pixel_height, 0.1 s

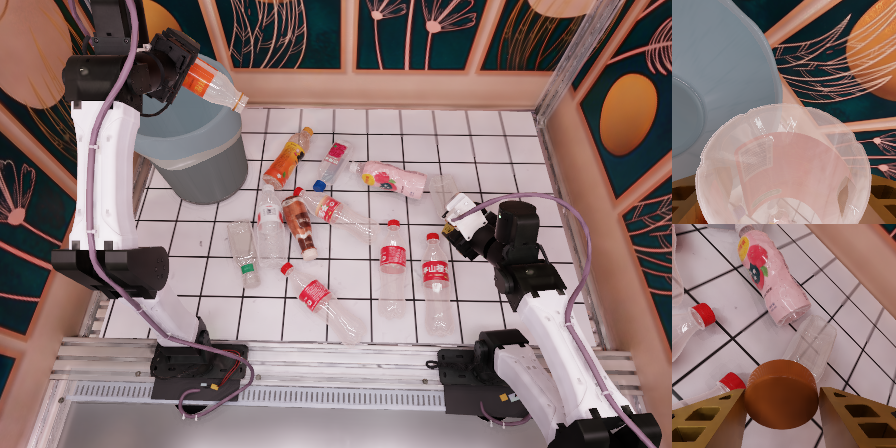R 251 744 421, -28 56 78, 70 -43 57, 39. L -284 494 603, 5 59 81, 59 -67 45, 57. Camera 903, -1 87 48, 100 1 0

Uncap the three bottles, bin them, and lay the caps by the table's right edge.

R468226143480518504497 L147048429507490521497
